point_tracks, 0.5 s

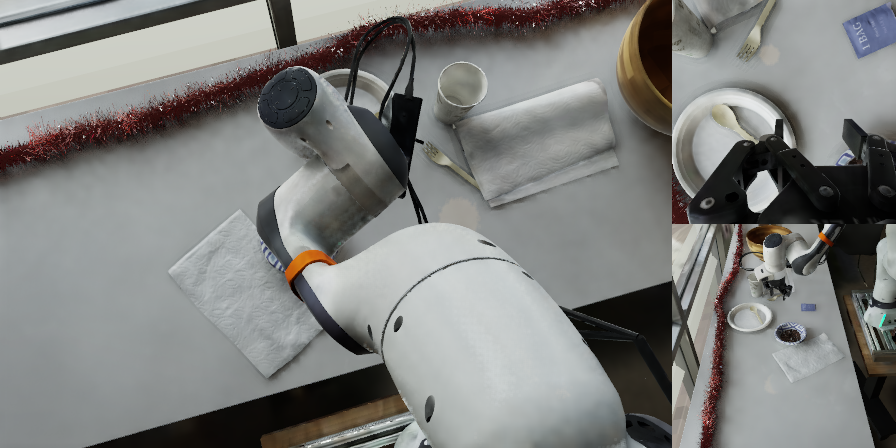R 56 -86 815, 31 12 94, -17 98 -7, 61. Camera 928, -1 -18 -98
0: (349.0, 154.3, 0.702)
1: (373.7, 149.0, 0.818)
2: (365.5, 196.4, 0.813)

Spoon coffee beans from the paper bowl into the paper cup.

0: (336.6, 140.3, 0.755)
1: (352.7, 133.6, 0.872)
2: (364.1, 171.3, 0.864)
